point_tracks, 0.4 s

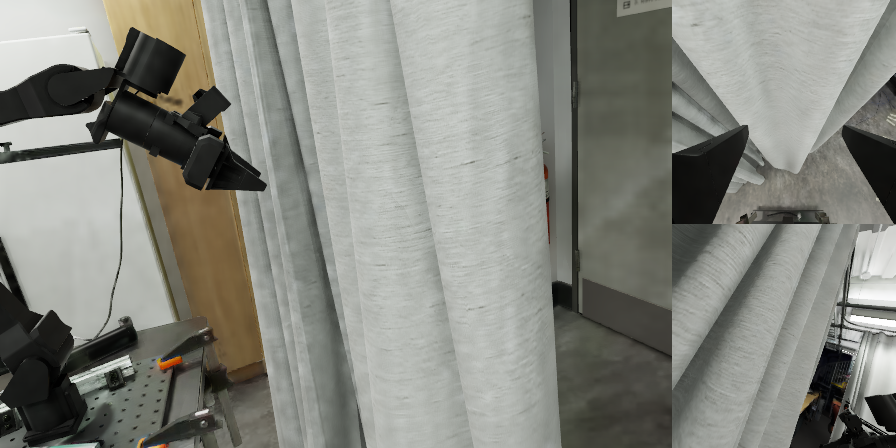R -113 -63 645, 85 41 34, 24 27 -93, 85. Camera 425, -17 -94 -30
0: (170.5, 137.7, 0.604)
1: (251.6, 172.2, 0.694)
2: (257.4, 185.8, 0.596)

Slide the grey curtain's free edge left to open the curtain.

0: (166.4, 152.1, 0.576)
1: (258.7, 175.8, 0.657)
2: (260.4, 192.8, 0.558)
